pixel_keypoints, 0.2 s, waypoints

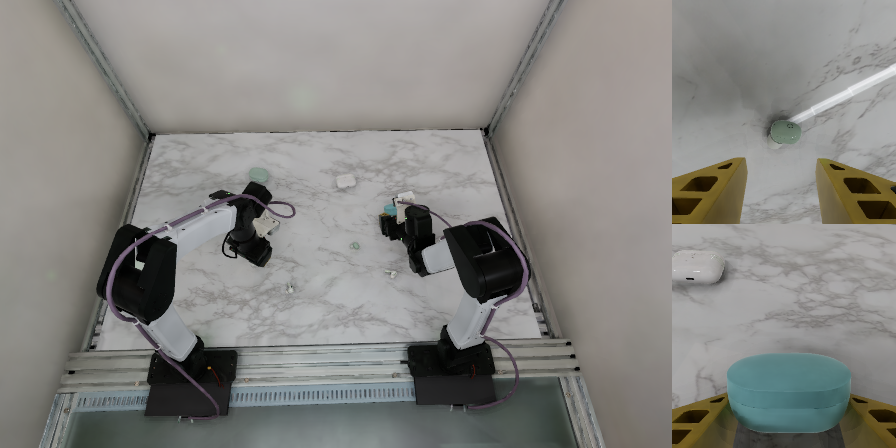R 171 -30 1059, -19 -48 86, 97 -22 9, 58. L -217 88 975, -1 50 87, 87 44 -24, 38. Camera 938, 1 -50 -87

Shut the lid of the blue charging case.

R576515511554485511567482508 L410518500429558499409541501
